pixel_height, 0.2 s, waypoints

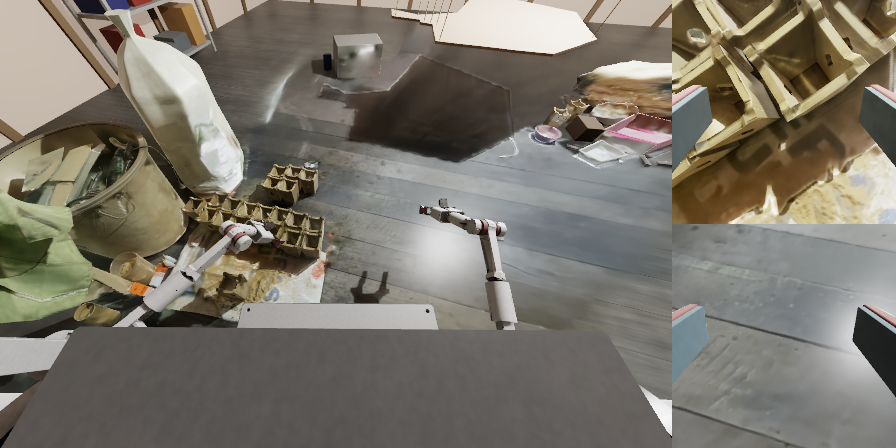R 408 751 592, 1 66 75, 100 1 -2, 78. L -262 824 499, 21 87 45, 67 20 -71, 78. Base. Camera 1046, 0 83 56, 100 0 0

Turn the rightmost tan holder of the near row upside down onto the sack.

R430208295 L285237213493522510500 B500500500
